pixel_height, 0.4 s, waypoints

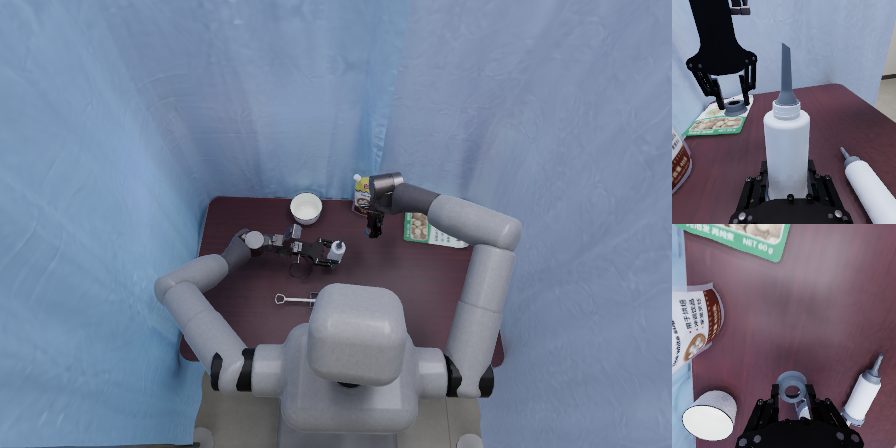R 137 1117 596, -6 100 4, 16 5 -99, 30. L 23 1168 531, 98 14 -11, -12 7 -99, 43. Camera 1285, 2 88 48, 100 -2 0

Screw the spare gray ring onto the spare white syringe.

R357228261510430501470 L336255117500500500457
